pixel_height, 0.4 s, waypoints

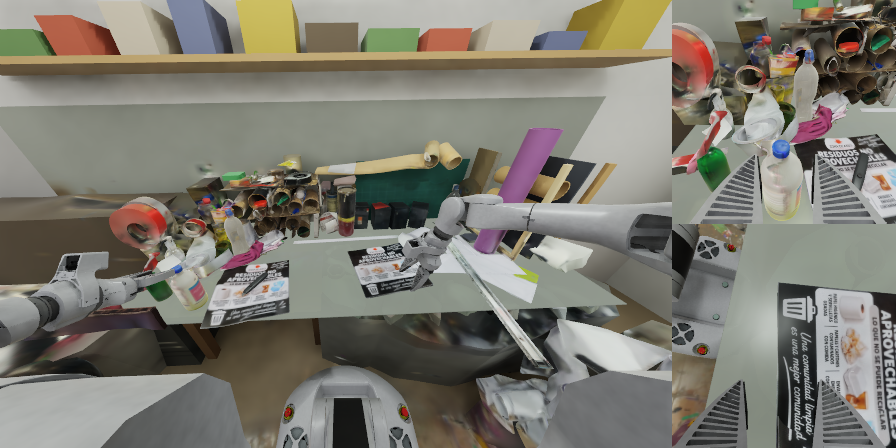R 272 567 522, -22 97 13, -20 -18 96, 78. L -555 422 421, -6 50 86, 100 0 7, 59. Base. Camera 651, -1 51 86, 100 2 0

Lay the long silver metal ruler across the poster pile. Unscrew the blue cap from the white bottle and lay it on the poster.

R405278084498512511502 L159274230500500500501 B500500500
